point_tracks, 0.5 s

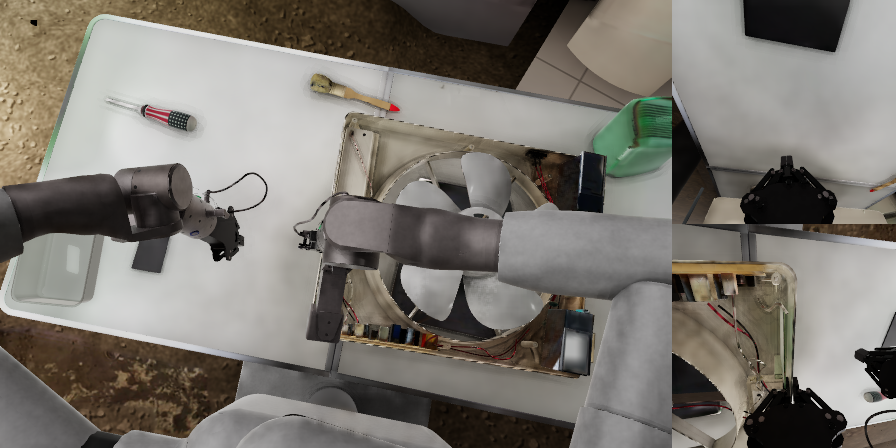R -21 37 922, -15 10 98, -97 -19 -13, 3. L -166 30 965, 26 25 93, -1 -97 26, 0. Camera 1019, 0 -21 -98
0: (334.0, 241.5, 0.804)
1: (330.2, 247.9, 0.924)
2: (316.2, 245.3, 0.921)
10: (205.4, 224.1, 0.853)
11: (238.9, 235.7, 0.967)
12: (238.5, 247.1, 0.962)

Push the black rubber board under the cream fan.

0: (325.7, 243.8, 0.832)
1: (327.0, 249.9, 0.952)
2: (315.3, 247.9, 0.950)
10: (205.3, 224.2, 0.853)
11: (238.9, 235.8, 0.967)
12: (238.5, 247.2, 0.962)
